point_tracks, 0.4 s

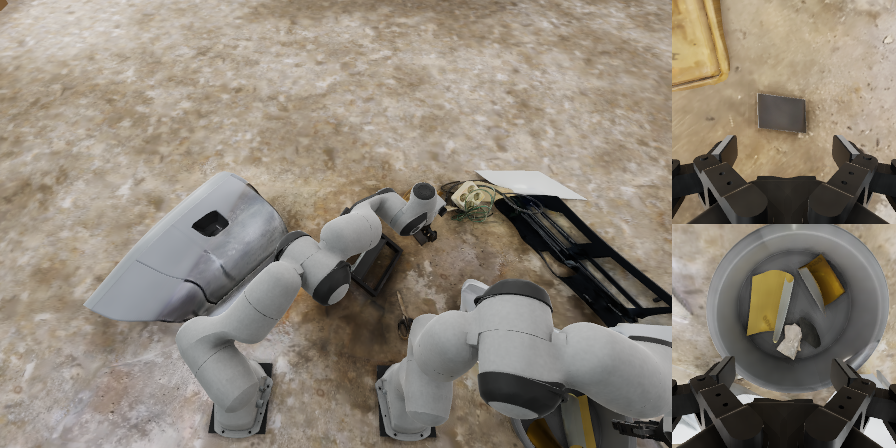R 723 487 843, -2 37 93, -100 -2 -2, 85. L 332 30 1370, 18 40 90, 61 67 -42, 85. Camera 1246, 2 -54 -84
0: (681.2, 434.6, 0.731)
1: (655.7, 425.2, 0.844)
2: (613.0, 424.7, 0.842)
10: (421.4, 219.0, 1.262)
11: (429.8, 240.9, 1.347)
12: (410.8, 222.8, 1.392)

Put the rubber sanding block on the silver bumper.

0: (681.2, 434.6, 0.731)
1: (655.6, 425.2, 0.844)
2: (613.0, 424.7, 0.842)
10: (422.6, 217.5, 1.262)
11: (430.8, 239.0, 1.349)
12: (411.8, 221.0, 1.392)
